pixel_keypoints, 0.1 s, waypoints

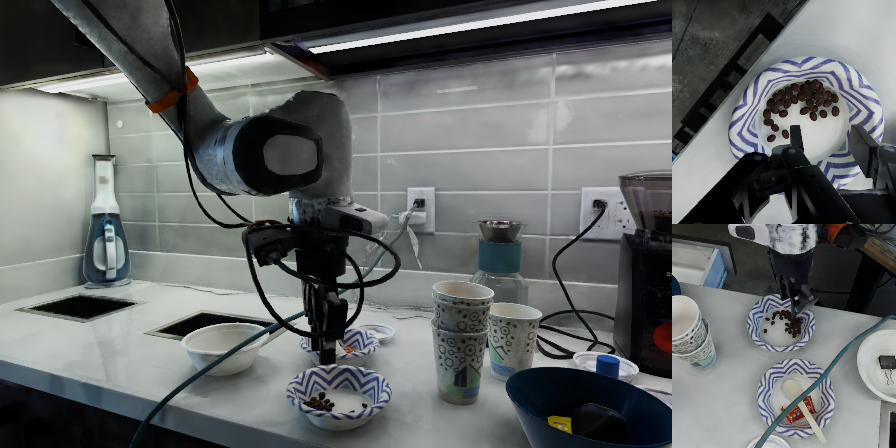R -19 178 564, 1 99 13, -33 -12 94, 41. Camera 323, -1 -100 -9

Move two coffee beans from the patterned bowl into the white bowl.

R497576534505710531494686522
